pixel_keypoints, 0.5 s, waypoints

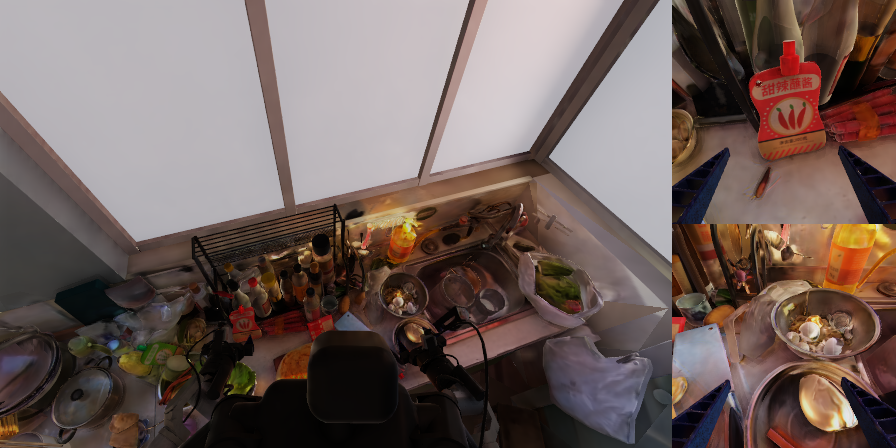R 273 399 1092, -33 -39 86, 93 -28 23, 103. L -365 407 1093, -1 -26 96, 100 2 2, 103. Camera 1248, 1 -62 -79

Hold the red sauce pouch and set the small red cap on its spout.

R601712490565681492594663492 L389702500417667500383667500
